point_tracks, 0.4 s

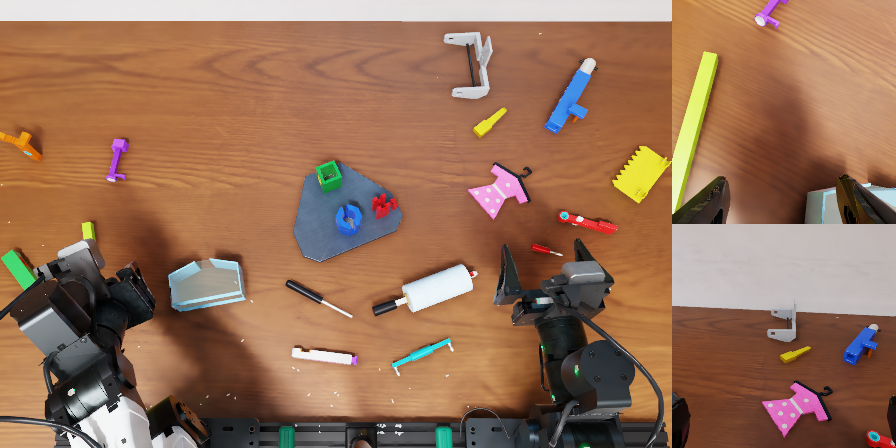R 276 37 755, -7 -90 42, 100 -8 0, 92. L -308 74 800, -15 -48 87, 92 -39 -6, 49. Camera 909, 0 -33 -94
0: (563.5, 340.1, 0.704)
1: (500.3, 254.8, 0.755)
2: (583.2, 248.2, 0.755)
10: (101.4, 330.0, 0.696)
11: (141.5, 266.5, 0.798)
12: (97.8, 285.1, 0.802)

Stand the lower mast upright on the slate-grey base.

10: (57.7, 307.9, 0.688)
11: (110.5, 264.3, 0.803)
12: (68.7, 286.5, 0.805)
